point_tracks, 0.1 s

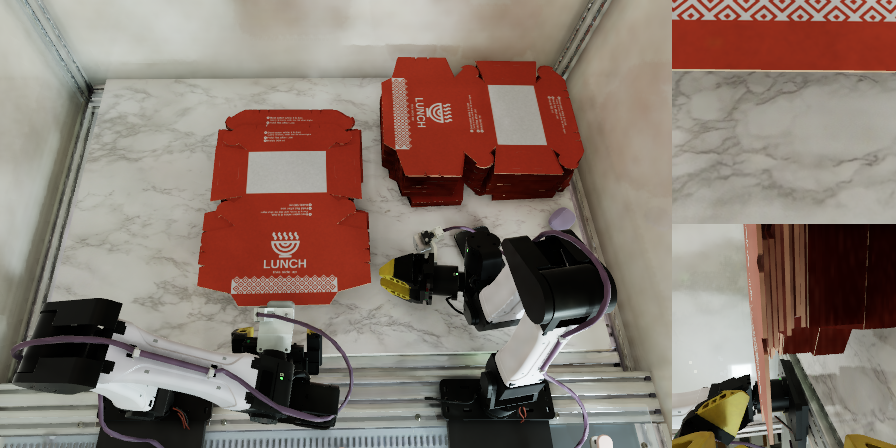R 94 101 949, -98 -4 18, 13 49 86, 40. L -98 191 876, -1 -34 94, 100 1 1, 93. Camera 967, 2 -46 -89
0: (450.8, 281.2, 0.928)
1: (385.1, 270.7, 0.923)
2: (386.6, 283.3, 0.975)
10: (272.6, 376.2, 0.763)
11: (312.5, 333.5, 0.877)
12: (247.7, 333.0, 0.875)

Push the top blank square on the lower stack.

0: (458.9, 280.8, 0.916)
1: (394.1, 257.1, 0.940)
2: (399.9, 276.8, 0.994)
10: (273.9, 357.2, 0.780)
11: (314.9, 328.9, 0.897)
12: (251.9, 327.5, 0.899)
